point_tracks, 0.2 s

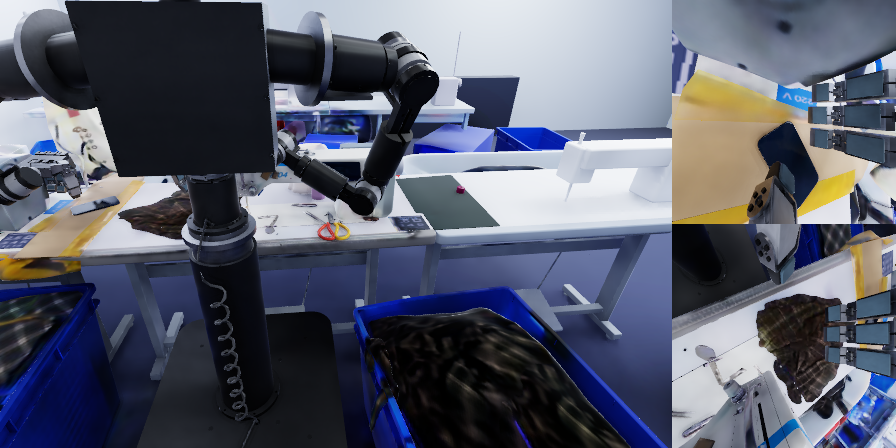R -419 -96 1098, 8 82 56, 46 47 -76, 78, tips -110 -53 139, -133 -141 138, -108 -162 138, -83 -179 130. L -943 -112 1303, -1 85 52, -77 -34 55, 48, tips -110 62 134, -112 117 134, -87 136 134, -65 157 127. Camera 621, 0 -87 -49
0: (184.7, 155.2, 1.031)
1: (194.6, 185.8, 1.136)
2: (200.1, 198.9, 1.061)
3: (-0.110, -0.053, 0.139)
4: (-0.133, -0.141, 0.138)
5: (-0.108, -0.162, 0.138)
6: (-0.083, -0.179, 0.130)
10: (59.5, 160.9, 1.241)
11: (69.1, 189.8, 1.322)
12: (76.2, 195.4, 1.285)
13: (-0.110, 0.062, 0.134)
14: (-0.112, 0.117, 0.134)
15: (-0.087, 0.136, 0.134)
16: (-0.065, 0.157, 0.127)

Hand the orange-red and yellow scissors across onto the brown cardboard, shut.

0: (184.6, 156.1, 1.031)
1: (194.6, 186.8, 1.135)
2: (200.1, 199.8, 1.061)
5: (-0.109, -0.162, 0.138)
10: (59.8, 162.7, 1.240)
11: (69.4, 191.7, 1.321)
12: (76.4, 197.2, 1.284)
